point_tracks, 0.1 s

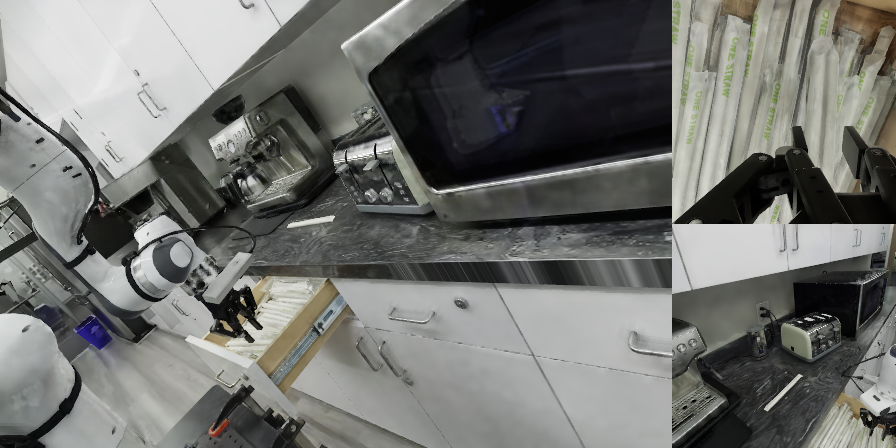R -197 258 966, 57 75 35, -41 62 -67, 33. Camera 333, -53 -78 -32
0: (219.9, 297.8, 0.924)
1: (259.3, 323.5, 0.983)
2: (247.2, 341.2, 0.948)

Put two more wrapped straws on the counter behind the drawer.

0: (218.8, 299.1, 0.920)
1: (258.4, 324.8, 0.980)
2: (246.4, 342.5, 0.945)
